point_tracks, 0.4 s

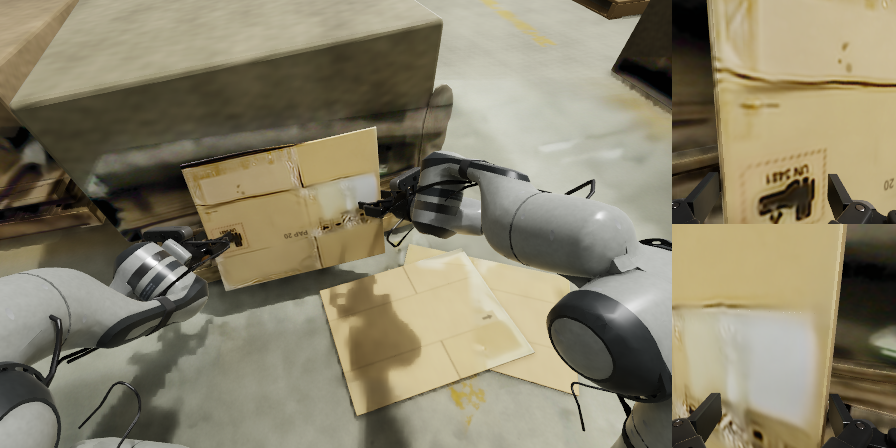R 100 -74 994, -66 -20 73, 73 -40 55, 88. L -334 28 949, 33 -45 83, 93 0 -37, 88. Camera 1012, -7 -65 -76
0: (402.4, 205.5, 0.906)
1: (357.1, 205.6, 0.964)
2: (382.0, 192.5, 1.023)
10: (188.0, 256.4, 0.849)
11: (233.3, 234.1, 0.929)
12: (202.6, 233.8, 0.969)

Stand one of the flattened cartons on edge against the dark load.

0: (392.8, 191.9, 0.928)
1: (347.4, 189.1, 0.971)
2: (370.6, 172.7, 1.028)
10: (190.8, 244.3, 0.862)
11: (233.0, 217.8, 0.933)
12: (201.0, 215.0, 0.967)
